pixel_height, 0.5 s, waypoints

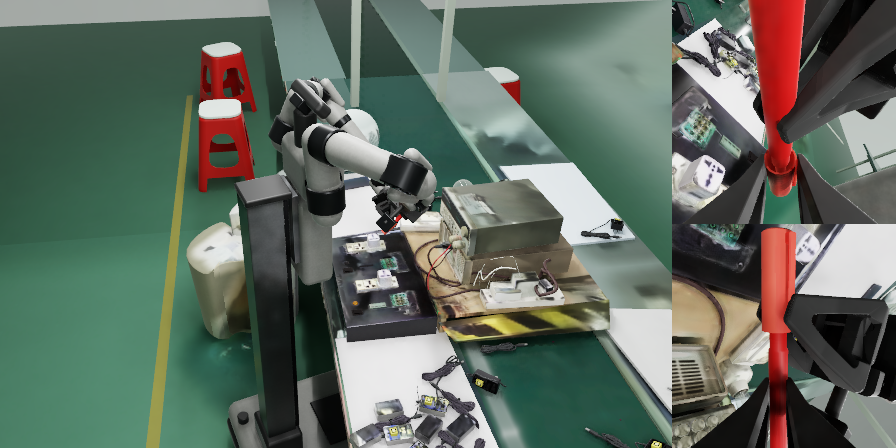R 202 1009 1536, -1 77 63, -67 -47 57, 10. L 165 1042 1529, 3 12 -99, -57 -81 -11, 19. Base. Camera 1277, 0 56 83, 100 0 0

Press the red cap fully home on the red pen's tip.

R405212268500500500490 L393222238500500500481 B500500500
